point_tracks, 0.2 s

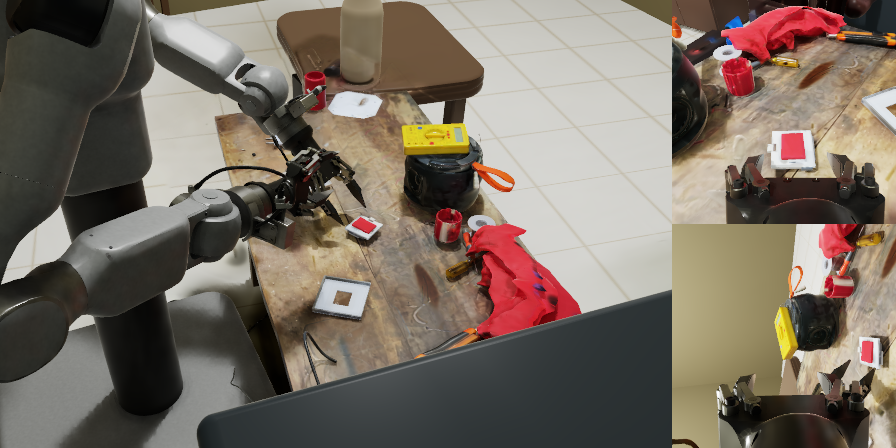R -6 -89 1246, 60 -32 73, -14 86 49, 73. L 32 -23 1427, 59 81 8, -59 50 -64, 73. Camera 908, 0 -78 -62
0: (287.3, 192.3, 1.158)
1: (336.3, 147.9, 1.223)
2: (328.8, 196.2, 1.269)
10: (316.3, 163.3, 1.418)
11: (338.2, 224.1, 1.398)
12: (365.3, 201.3, 1.457)

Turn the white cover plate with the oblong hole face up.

0: (287.3, 191.6, 1.158)
1: (329.0, 145.1, 1.232)
2: (334.7, 197.5, 1.262)
10: (308.4, 151.3, 1.416)
11: (332.6, 210.4, 1.388)
12: (360.4, 187.8, 1.448)
